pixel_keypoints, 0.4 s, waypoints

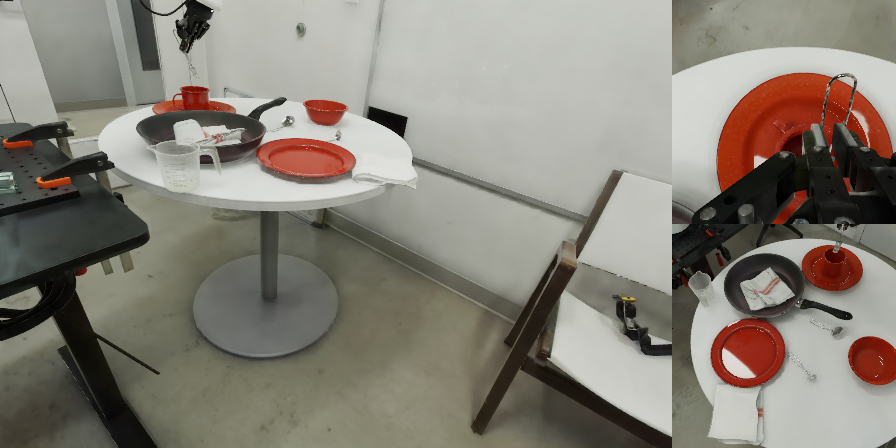R -460 -538 1021, -57 59 57, 31 -49 82, 13. Camera 340, 11 -84 -53

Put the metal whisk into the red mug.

R363211527347263529351264519
